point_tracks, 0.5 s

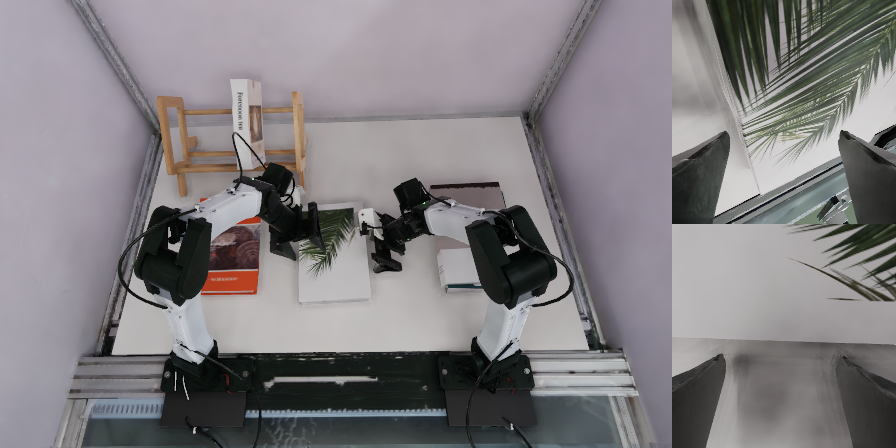R 99 71 1026, -70 40 59, -7 -86 50, 81. L -74 62 1011, 49 43 76, 87 -28 -41, 80. Camera 965, -4 -48 -88
0: (413.8, 233.8, 0.955)
1: (377.4, 270.2, 1.000)
2: (372.9, 234.4, 1.051)
10: (277.5, 228.6, 0.920)
11: (323.6, 243.6, 0.990)
12: (290.0, 253.7, 1.031)

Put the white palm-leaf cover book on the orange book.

0: (405.6, 232.2, 0.955)
1: (368.6, 267.6, 1.002)
2: (365.4, 231.8, 1.052)
10: (286.6, 228.4, 0.922)
11: (331.7, 242.5, 0.995)
12: (297.4, 252.7, 1.035)
